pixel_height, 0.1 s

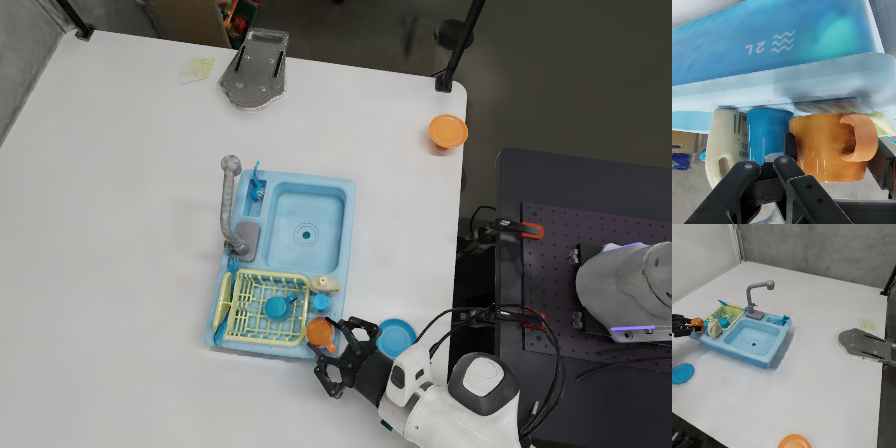R -26 689 12, -70 50 51, -58 1 -81, 53. Camera 829, 0 95 32, 100 0 0

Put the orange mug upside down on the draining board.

R324334132498500499460
